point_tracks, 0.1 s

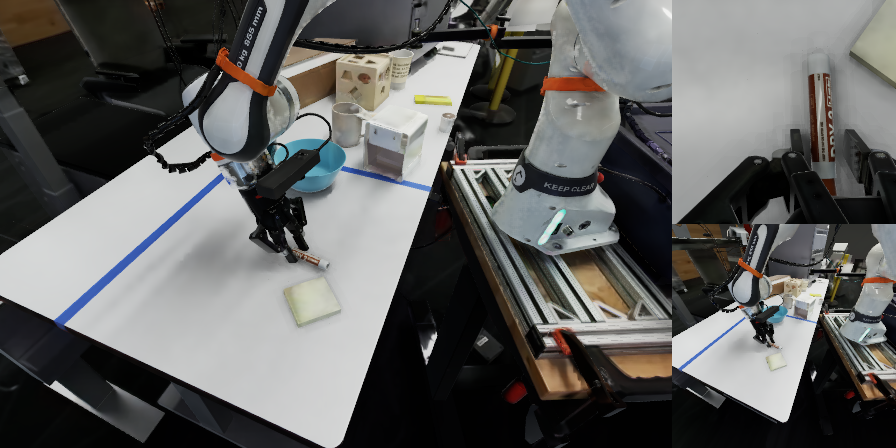R -77 55 709, 41 82 41, -50 58 -65, 36. Camera 535, 1 -74 -68
0: (267.4, 200.8, 0.661)
1: (304.9, 242.9, 0.728)
2: (288.7, 260.7, 0.691)

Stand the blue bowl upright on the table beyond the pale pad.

0: (269.0, 198.7, 0.659)
1: (307.7, 240.5, 0.725)
2: (291.6, 258.4, 0.689)
